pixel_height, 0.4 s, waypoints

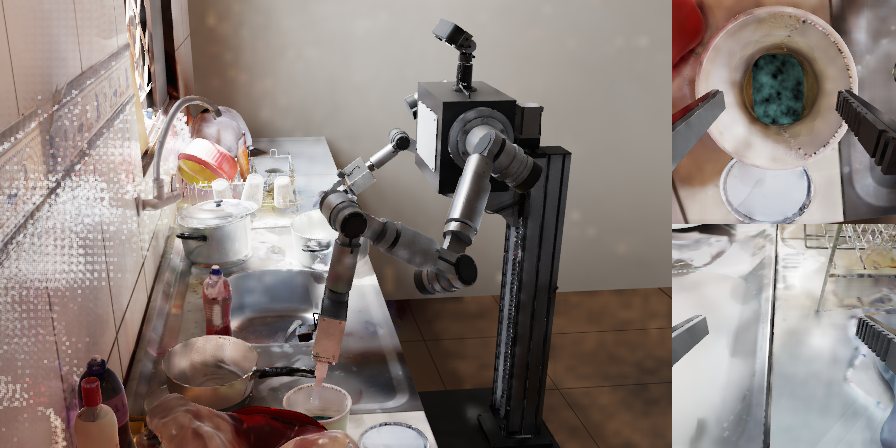R -35 737 2242, -80 59 -10, -13 0 99, 92. L -33 710 1123, -19 98 1, 6 0 100, 68. Camera 828, 0 34 94, 100 0 0

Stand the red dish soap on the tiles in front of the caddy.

R325200091500500500500 L296337162498493526524
